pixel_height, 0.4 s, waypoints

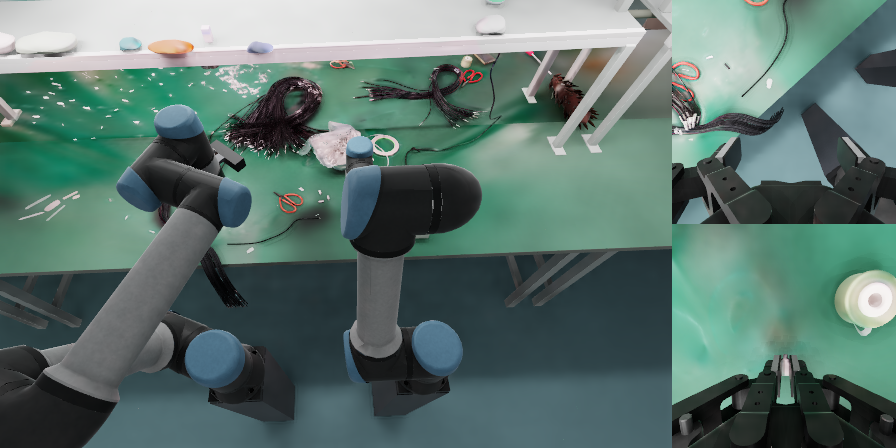R 58 1011 709, 0 100 0, -39 0 -92, 8. L -288 729 501, 2 100 1, 77 -1 -64, 85. Camera 1049, -1 85 53, 100 1 0

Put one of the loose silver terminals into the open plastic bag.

R348167092525457496492 L224211320
